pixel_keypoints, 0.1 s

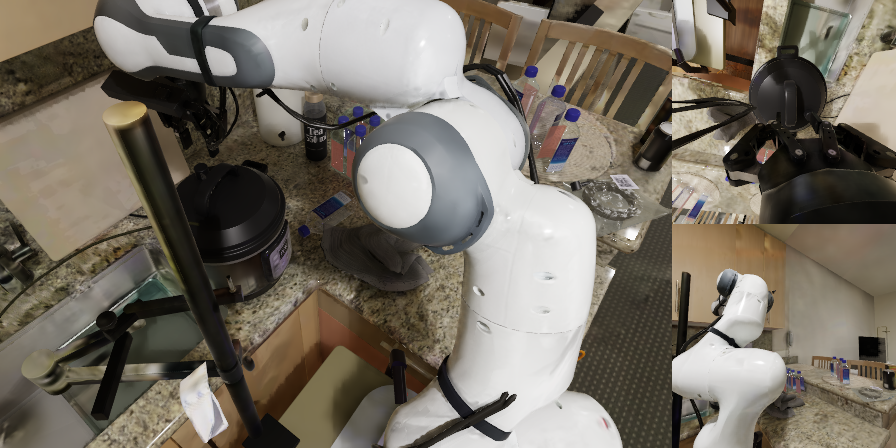R -251 -142 798, 0 66 75, -92 -30 26, 55. Camera 890, 0 -66 -75

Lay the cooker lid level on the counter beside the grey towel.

R361341566391424562361410557
